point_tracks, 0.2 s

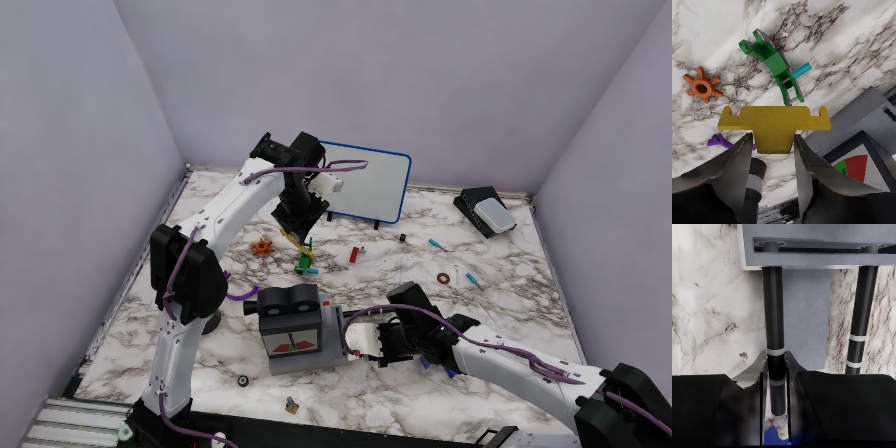R 100 270 770, -55 37 74, -12 -92 37, 15. L -90 21 814, 16 46 88, 74 53 -41, 37. Camera 810, 3 -63 -78
0: (421.1, 339.0, 0.680)
1: (382.6, 354.2, 0.763)
2: (379.9, 337.7, 0.776)
10: (282.6, 207.6, 0.709)
11: (306.0, 239.7, 0.802)
12: (289.2, 226.6, 0.825)

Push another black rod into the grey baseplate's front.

0: (419.6, 339.9, 0.680)
1: (380.0, 352.5, 0.764)
2: (378.2, 342.1, 0.772)
10: (282.6, 207.5, 0.709)
11: (303.6, 237.6, 0.806)
12: (291.6, 228.3, 0.822)
